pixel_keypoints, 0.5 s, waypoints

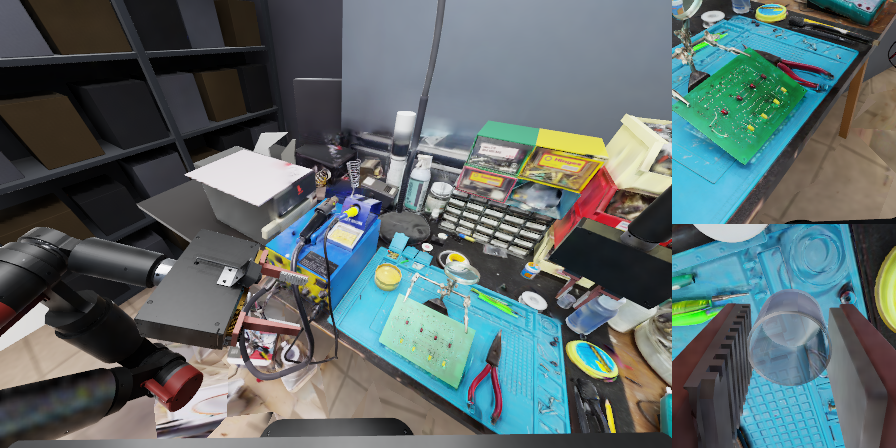R 480 150 467, 0 77 64, 63 50 -60, 22. L -59 111 325, 94 28 19, -4 63 -77, 70. Base. Camera 530, 0 -77 -64

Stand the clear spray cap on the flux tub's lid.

R842624395775666404788682423 L371586500453663499464578499 B500500499
